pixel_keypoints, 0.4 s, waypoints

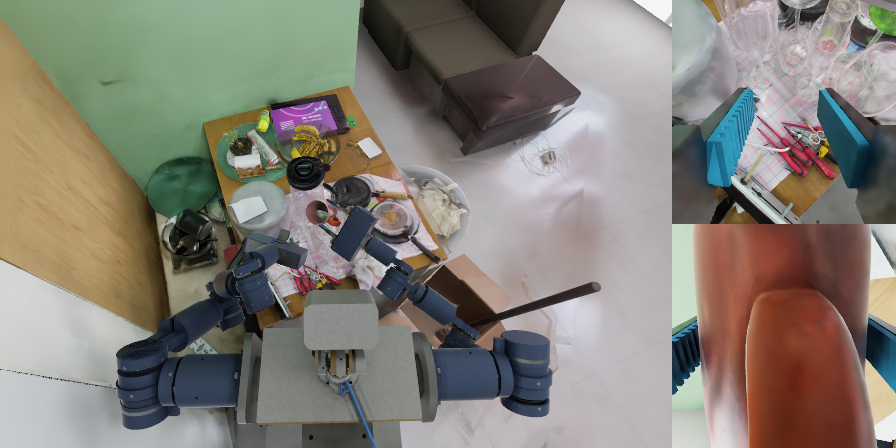R -38 -36 1134, -79 -54 30, -48 84 25, 74. L -140 55 1089, 20 -14 97, 94 30 -15, 35. Camera 1288, 2 -49 -87

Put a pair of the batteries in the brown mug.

R518514500492473504485494496 L457525632470515624452517617
